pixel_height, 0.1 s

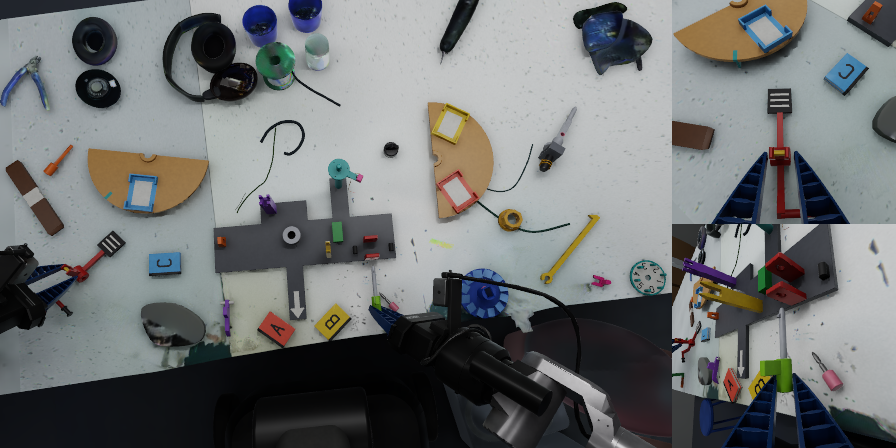R 73 820 -14, -65 63 42, 72 69 6, 15. L -466 805 47, 41 79 45, 74 -1 -67, 26. Camera 859, 0 99 17, 100 0 0

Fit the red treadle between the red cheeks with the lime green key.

R378311038500500500485 L066273051501500500501
